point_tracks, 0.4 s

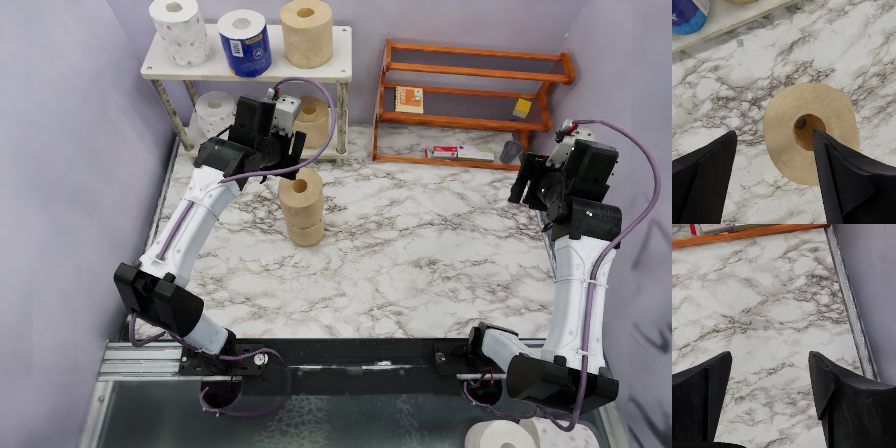R 411 -72 792, 18 -40 90, 97 20 -11, 64. L -117 -141 852, 28 -28 92, 93 33 -18, 63. Camera 958, 0 -49 -87
0: (550.7, 210.8, 0.684)
1: (511.3, 186.0, 0.797)
2: (552.7, 193.8, 0.788)
10: (259.4, 169.0, 0.742)
11: (300.8, 167.1, 0.845)
12: (267.7, 156.0, 0.860)

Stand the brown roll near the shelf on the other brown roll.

0: (550.7, 210.8, 0.684)
1: (511.4, 186.1, 0.797)
2: (552.5, 193.8, 0.788)
10: (204.1, 173.6, 0.703)
11: (247.6, 161.7, 0.810)
12: (210.1, 158.2, 0.817)
